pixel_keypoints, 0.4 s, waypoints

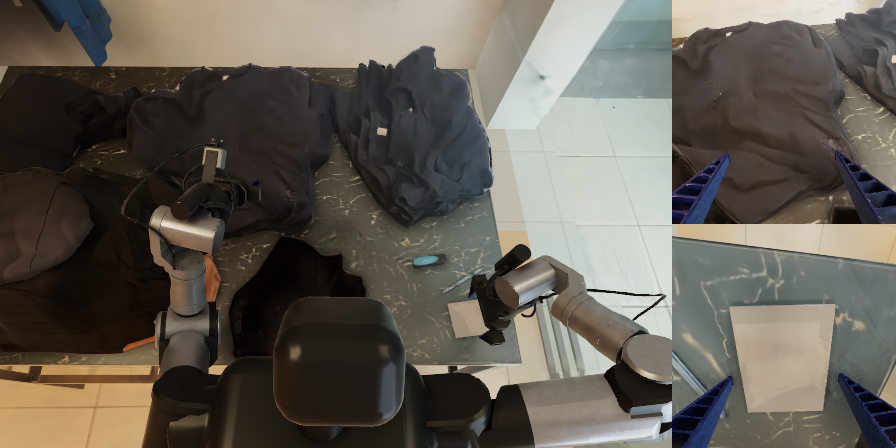R 364 237 1078, -1 43 90, 13 90 -42, 102. L -244 -112 1017, 12 -48 87, 99 13 -6, 103. Camera 1099, 1 -42 -91

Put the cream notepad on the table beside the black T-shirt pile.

R654621512633603512646676510
